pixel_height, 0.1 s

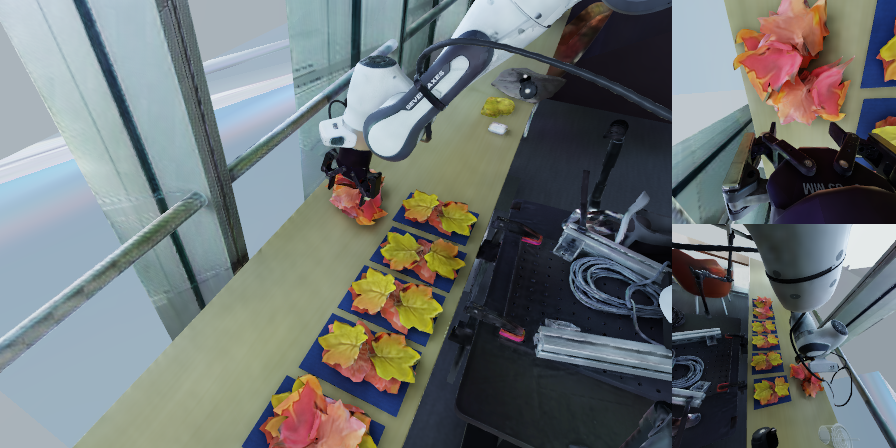R 24 616 766, -15 99 5, 82 15 -56, 90. Camera 682, 0 68 73, 100 0 0

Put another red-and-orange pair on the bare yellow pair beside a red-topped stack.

R344199055505501500500
